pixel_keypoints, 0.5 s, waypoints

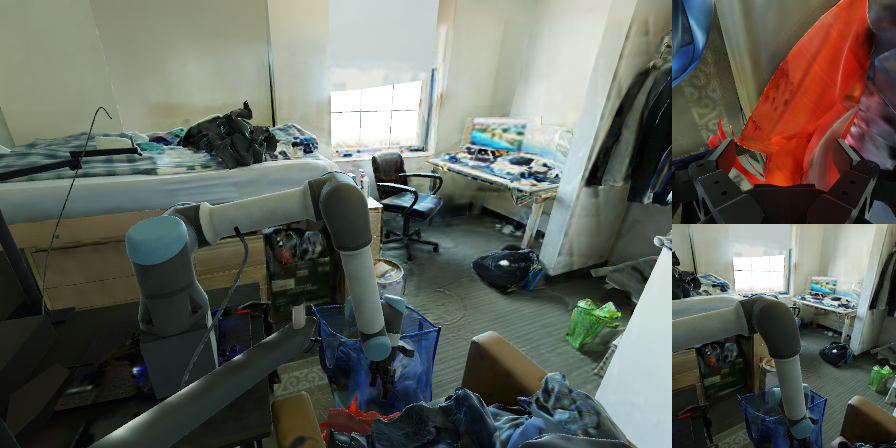R 134 537 998, -20 98 -9, 25 -4 -97, 85. Camera 1434, 0 -92 -39

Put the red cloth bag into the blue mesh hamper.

R544734491532778496545808486
